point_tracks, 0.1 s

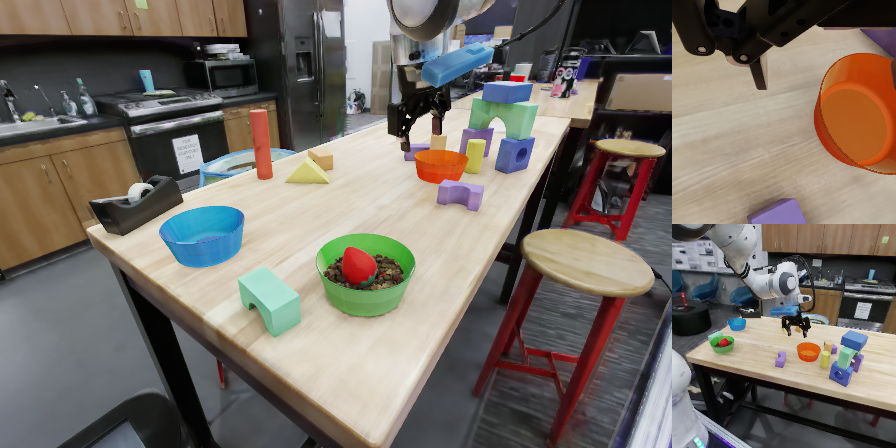R 180 -169 682, 21 78 58, 81 -48 35, 89. Camera 276, -2 -88 -48
0: (418.4, 84.5, 0.612)
1: (402.8, 154.0, 0.663)
2: (439.7, 133.9, 0.701)

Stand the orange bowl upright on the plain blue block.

0: (417.5, 87.8, 0.615)
1: (402.4, 156.7, 0.665)
2: (439.1, 136.5, 0.704)
